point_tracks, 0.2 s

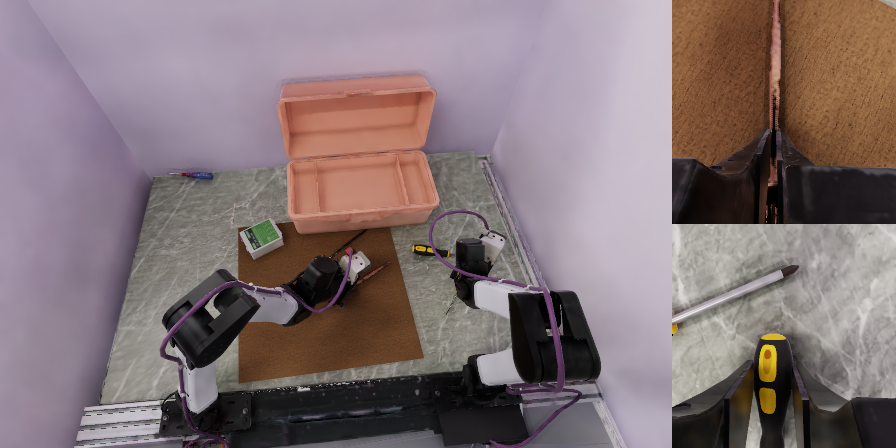R 362 134 1009, 41 -16 90, 84 44 -31, 26. L 48 162 992, 70 -14 70, 59 67 -45, 5. Camera 946, -2 -55 -84
0: (463.7, 286.5, 0.901)
1: (460.3, 268.8, 1.016)
2: (476.3, 276.9, 1.002)
10: (321.6, 296.6, 0.907)
11: (356.7, 287.6, 0.986)
12: (351.1, 280.8, 0.997)

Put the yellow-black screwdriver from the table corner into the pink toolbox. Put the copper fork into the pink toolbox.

0: (467.2, 282.0, 0.879)
1: (467.3, 266.7, 0.990)
2: (474.4, 270.2, 0.984)
10: (321.1, 297.1, 0.908)
11: (355.5, 287.6, 0.988)
12: (351.0, 282.1, 0.997)
